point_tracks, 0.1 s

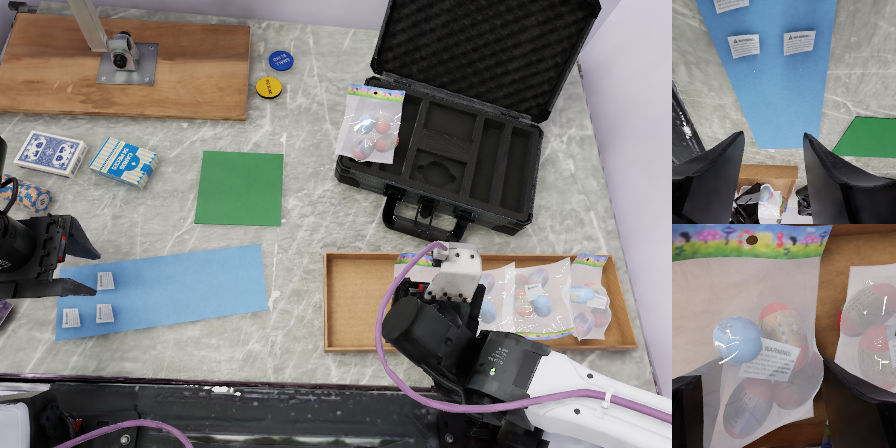R 130 133 700, -2 -37 93, 100 8 5, 69. L -329 64 600, 1 41 91, -7 -91 41, 46. Camera 707, 9 -40 -91
0: (438.9, 363.0, 0.589)
1: (392.4, 309.6, 0.698)
2: (450.0, 314.0, 0.702)
10: (25.1, 238.0, 0.490)
11: (86.6, 249.3, 0.613)
12: (78.9, 297.8, 0.586)

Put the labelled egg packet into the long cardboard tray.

0: (439.6, 361.7, 0.590)
1: (398.2, 305.8, 0.699)
2: (451.7, 310.6, 0.700)
10: (20.8, 239.8, 0.490)
11: (81.1, 250.5, 0.614)
12: (72.6, 299.7, 0.586)
